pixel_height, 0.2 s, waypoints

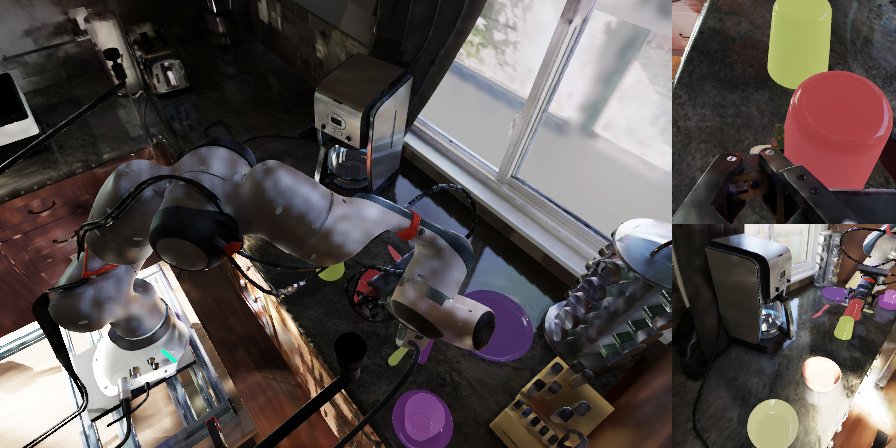R 83 846 530, -49 60 63, 78 0 62, 67. Camera 915, 0 76 65, 100 0 0

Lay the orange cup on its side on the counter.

R373283074489500492460
